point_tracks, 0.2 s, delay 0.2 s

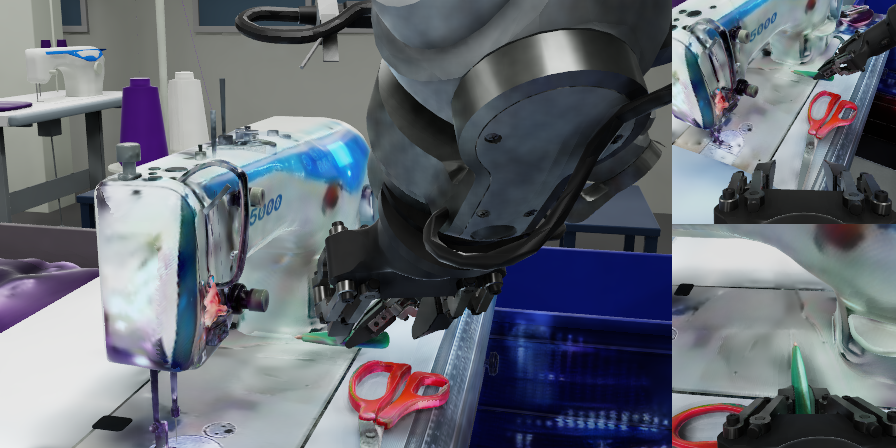R 19 113 831, -70 66 26, 14 -23 96, 16. L 27 66 521, -14 47 87, 98 -4 18, 49. Camera 327, 0 -97 -23
0: (444.0, 258.5, 0.800)
1: (353.0, 343.8, 0.814)
2: (357.2, 330.8, 0.848)
10: (423.4, 243.0, 0.417)
11: (432.7, 327.2, 0.527)
12: (324.8, 333.8, 0.515)

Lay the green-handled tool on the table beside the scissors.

0: (461.6, 218.7, 0.832)
1: (380.6, 308.6, 0.825)
2: (375.5, 302.3, 0.844)
10: (423.4, 242.7, 0.417)
11: (433.5, 327.2, 0.527)
12: (324.0, 333.9, 0.515)
